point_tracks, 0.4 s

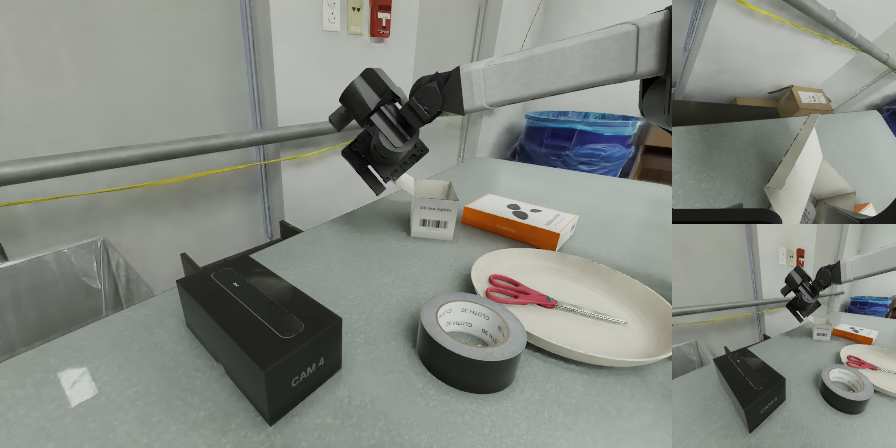R 114 -92 644, -1 1 100, 76 -65 1, 69. Camera 317, 0 -91 -42
0: (408.0, 165.4, 0.524)
1: (377.0, 191.6, 0.644)
2: (411.3, 161.9, 0.645)

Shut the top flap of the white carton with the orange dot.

0: (413.3, 158.9, 0.565)
1: (382.7, 182.8, 0.685)
2: (417.3, 156.1, 0.684)
